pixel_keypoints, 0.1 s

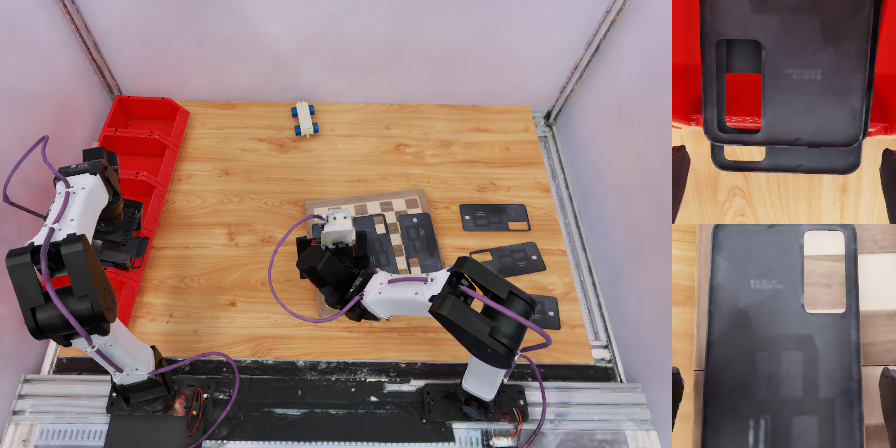R -10 63 1041, -10 -51 85, 99 -9 6, 91. L -438 45 1006, -34 47 82, 4 -86 51, 85. Camera 992, 1 -49 -87

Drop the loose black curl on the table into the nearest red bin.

R501595500469547500522540500 L293491500301500499288562502
